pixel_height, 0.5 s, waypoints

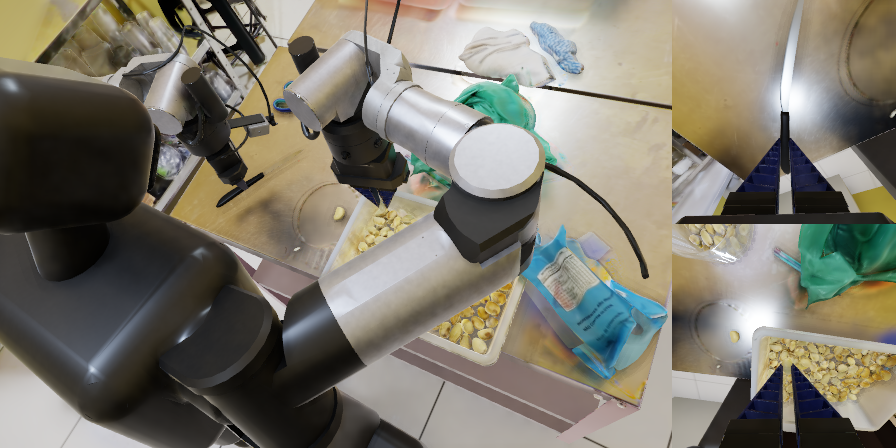R -132 712 418, 0 100 0, 96 0 -29, 13. L -435 770 545, 0 100 0, 49 0 -87, 14. Camera 814, -26 85 46, 96 29 0

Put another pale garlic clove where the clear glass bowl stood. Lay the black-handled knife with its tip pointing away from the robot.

R383202102500500500487 L277193040500436500486
